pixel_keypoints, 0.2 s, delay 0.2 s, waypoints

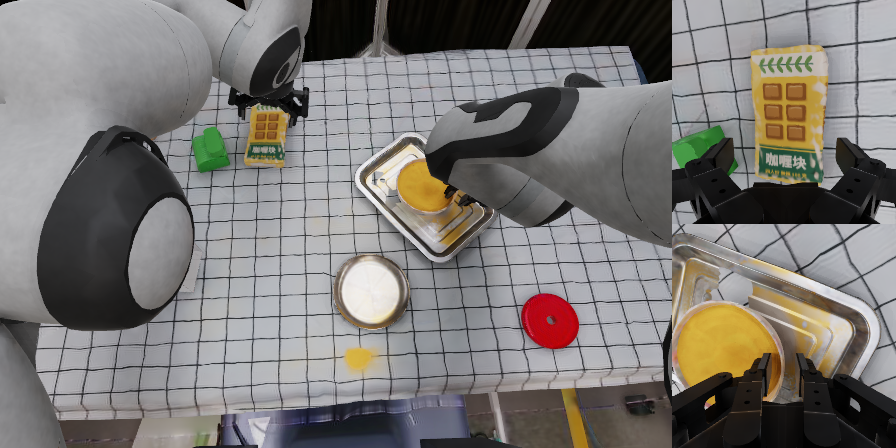R 225 -53 789, -18 27 94, 85 52 1, 22. L -134 -207 846, -21 36 91, 98 13 18, 85. Camera 779, 0 -38 -93

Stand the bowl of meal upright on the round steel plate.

R656416498613447498631463498 L437282500458350500405336501
